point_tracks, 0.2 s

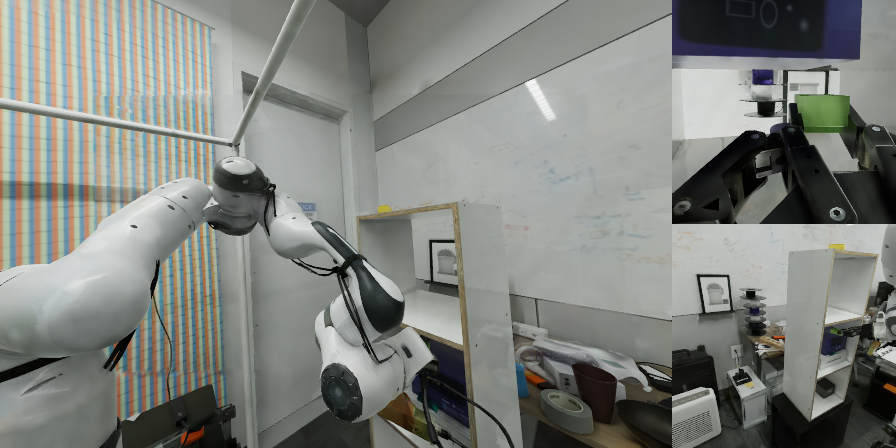R 217 336 535, 62 30 73, -77 7 63, 32. Camera 253, -6 -100 4
0: (401.1, 360.4, 0.448)
1: (429.2, 355.5, 0.519)
2: (408.8, 349.0, 0.551)

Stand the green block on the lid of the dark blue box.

0: (412.7, 358.0, 0.482)
1: (431.6, 353.1, 0.562)
2: (424.0, 350.8, 0.575)
